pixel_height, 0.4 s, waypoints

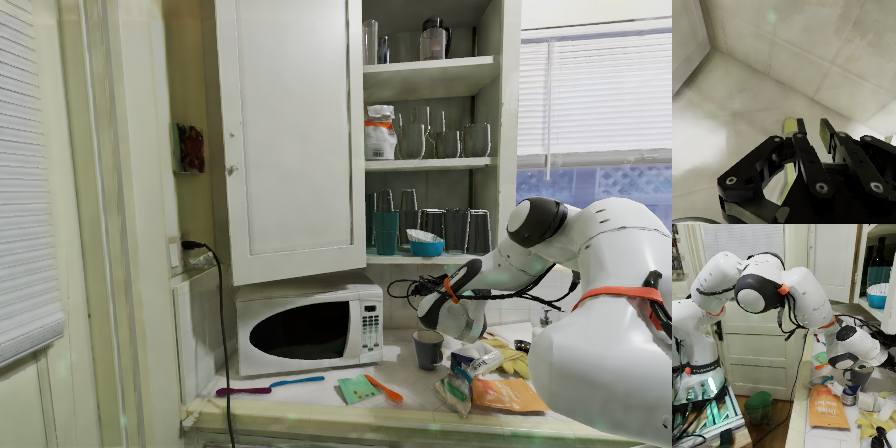R 330 466 1113, -19 60 78, 91 -18 37, 22. Camera 563, 0 9 100, 100 2 0

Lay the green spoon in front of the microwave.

R428324074490500510520
